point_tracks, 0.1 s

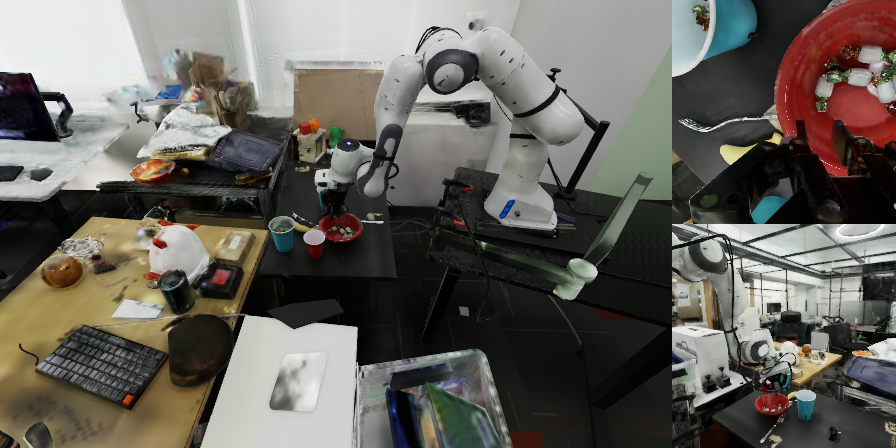R -20 -36 1331, -17 63 76, 68 64 -37, 23. Camera 926, 0 -76 -64
0: (336.2, 193.7, 1.240)
1: (327.2, 211.5, 1.339)
2: (334.6, 218.4, 1.323)

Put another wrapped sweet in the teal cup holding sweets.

0: (336.8, 196.1, 1.250)
1: (327.8, 213.6, 1.349)
2: (335.1, 220.5, 1.333)
